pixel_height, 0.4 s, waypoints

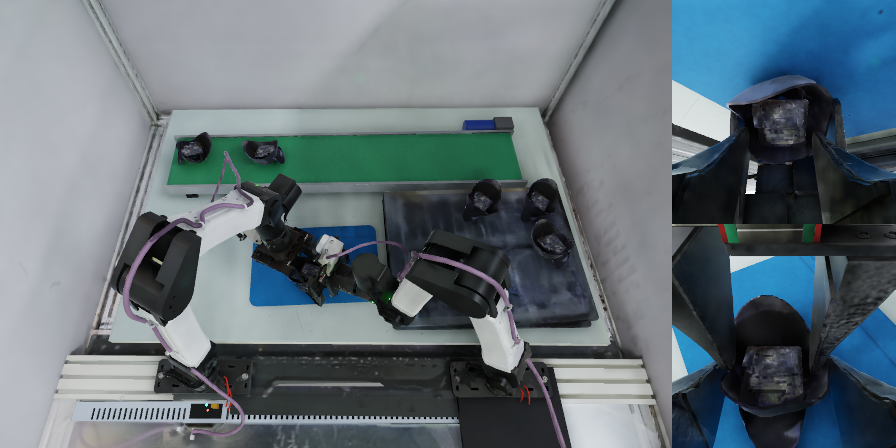R -80 916 409, -86 23 45, 46 -2 89, 76. L -90 894 408, 20 98 -6, 49 -5 87, 51. Camera 950, -2 86 50, 100 2 0

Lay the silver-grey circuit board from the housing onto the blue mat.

R310272027498499498486 L306268047497500499501
